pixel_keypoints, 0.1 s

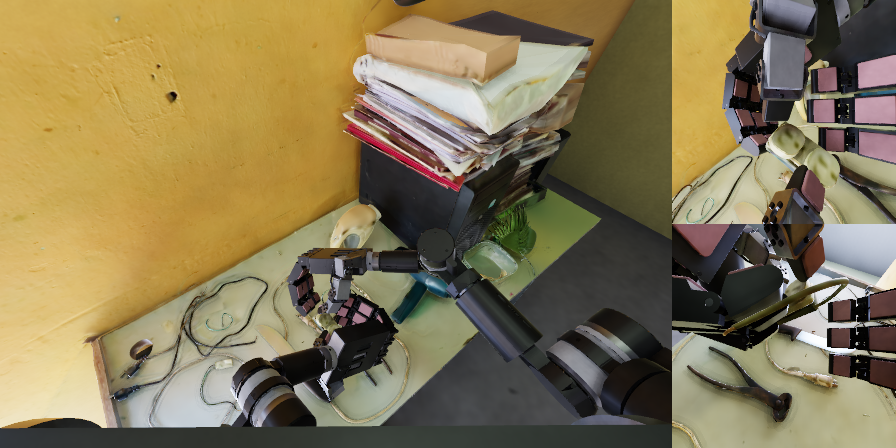R -46 206 769, -75 48 -45, -39 23 89, 59, tips -25 91 161, -23 149 176, -27 174 153, -25 193 126. L -2 248 777, -11 54 83, -56 65 -50, 31, tips -23 -99 155, -28 -139 155, -40 -147 122, -39 -167 96. Base. Camera 901, 0 -67 -74

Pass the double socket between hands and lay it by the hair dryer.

R521593504491636509480635500t501500499i501501501m500500500 L505629500494663503504642498t500500500i500500500r500500500 B500500500
